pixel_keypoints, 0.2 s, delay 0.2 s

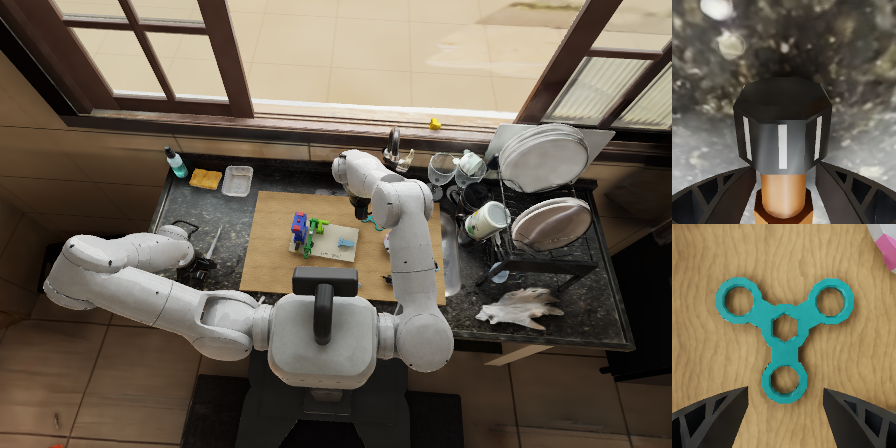R 93 -41 1326, 21 48 85, -6 87 -48, 42. L -441 144 1260, 2 32 95, -98 -18 8, 44. Camera 1209, 1 -47 -88

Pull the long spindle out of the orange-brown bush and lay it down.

R521454500527469502526496498 L354552502366564501371565503
